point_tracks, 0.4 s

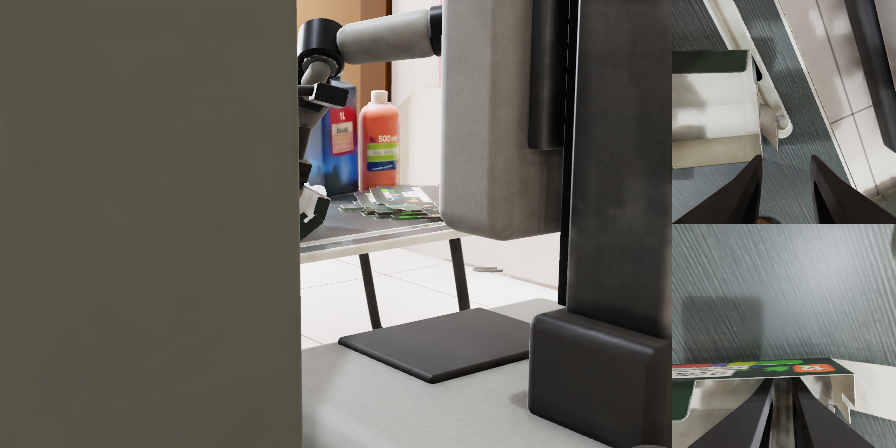R -97 -12 1331, -27 95 14, -23 -21 95, 11. L -71 -52 1179, 23 97 12, 21 7 -98, 30. Camera 247, 0 -98 -18
0: (289.5, 133.4, 1.314)
1: (268.9, 217.9, 1.316)
2: (265.4, 213.5, 1.346)
10: (256.0, 87.7, 1.165)
11: (282.6, 182.5, 1.155)
12: (276.5, 181.6, 1.203)

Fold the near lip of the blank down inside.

0: (289.8, 135.3, 1.312)
1: (270.3, 220.3, 1.314)
2: (266.6, 215.7, 1.344)
10: (267.3, 103.9, 1.164)
11: (292.5, 199.1, 1.172)
12: (286.2, 195.8, 1.206)
